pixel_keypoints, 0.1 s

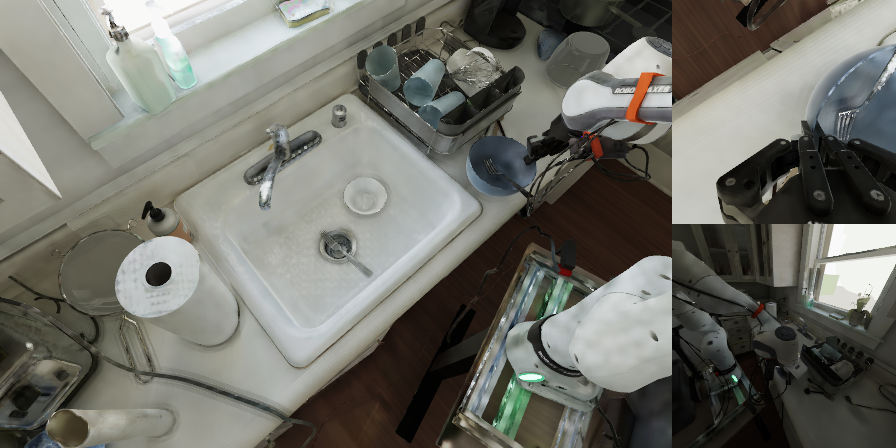R 498 -166 931, -19 40 90, -97 7 -24, 3. Camera 835, 1 -46 -89

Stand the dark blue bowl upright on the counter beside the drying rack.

R725364517693407514688407516
